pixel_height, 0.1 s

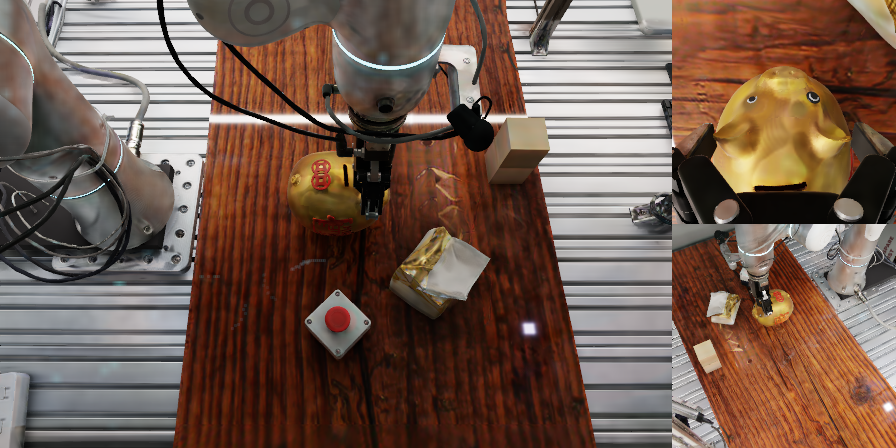R 45 619 316, 1 100 0, -1 0 -100, 91. Camera 725, -1 93 37, 100 1 0

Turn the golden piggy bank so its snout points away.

R367186101499500501460
